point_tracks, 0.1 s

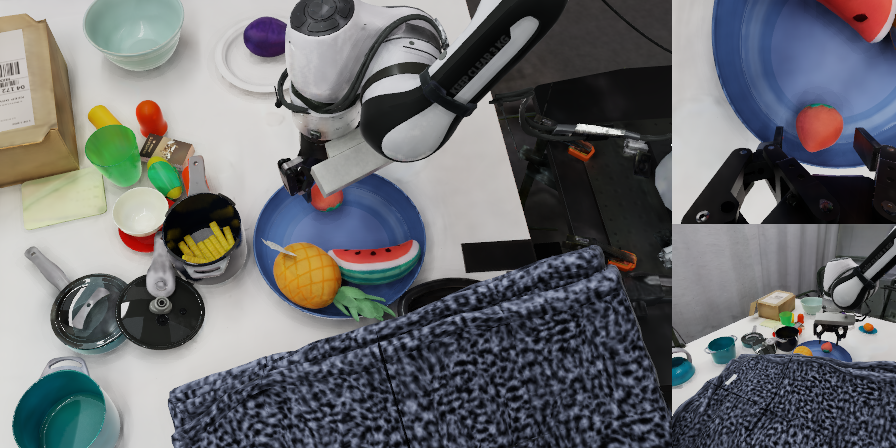R -12 -56 1056, 1 50 87, -86 45 -25, 70. Camera 943, -1 -50 -86
0: (326.6, 136.7, 0.952)
1: (354.0, 172.8, 1.068)
2: (301.7, 199.3, 1.045)

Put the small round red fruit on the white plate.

0: (324.5, 149.6, 0.976)
1: (351.8, 184.4, 1.091)
2: (299.8, 210.2, 1.068)
